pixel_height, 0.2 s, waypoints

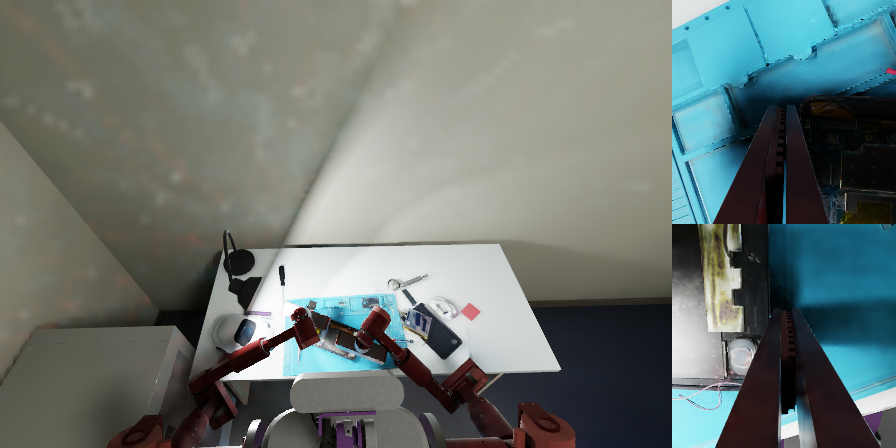R 91 1135 433, 2 97 25, 94 6 -33, 0. L -89 1128 567, 5 90 44, 95 10 -31, 0. Camera 1159, 0 73 68, 100 -1 0

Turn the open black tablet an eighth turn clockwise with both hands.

R359355024501510501500 L314315030499510500500
